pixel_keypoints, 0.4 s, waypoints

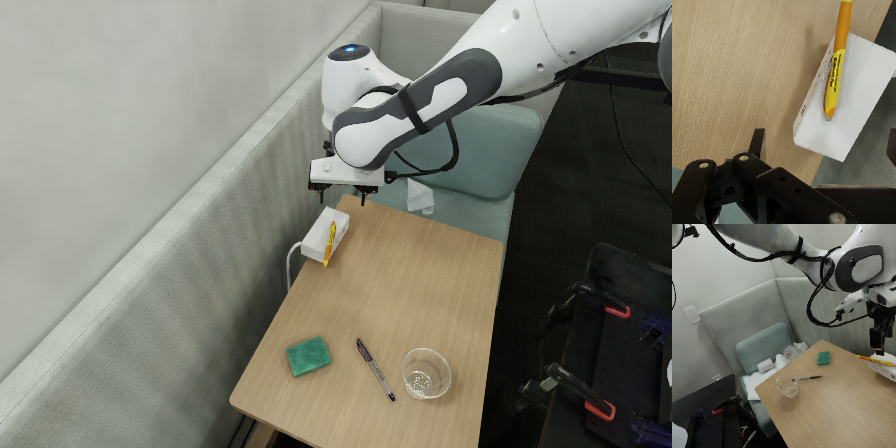R 15 -49 852, -1 66 75, -100 -6 3, 88. Camera 796, 5 -66 -75

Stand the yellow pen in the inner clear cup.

R500422531520485525475475529
